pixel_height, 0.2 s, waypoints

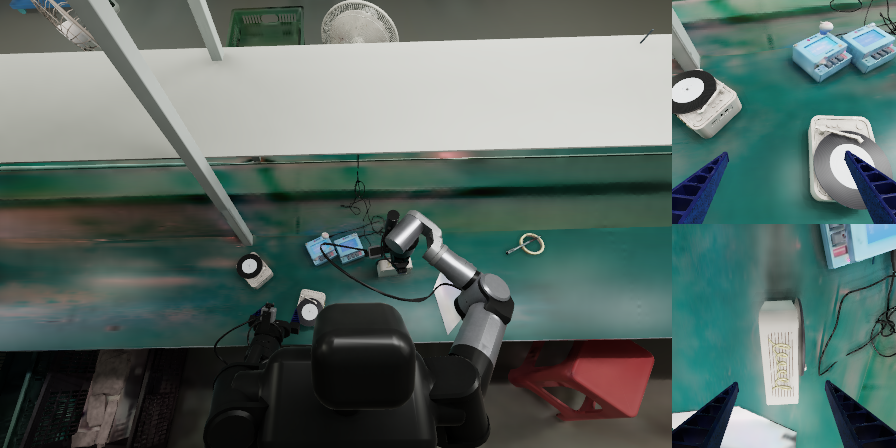R 199 1104 376, -3 100 2, -8 -2 100, 77. L -212 1110 202, 13 55 82, 99 1 -15, 103. Camera 1254, -2 90 43, 100 2 0

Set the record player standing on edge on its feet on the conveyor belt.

R395258151498497497499
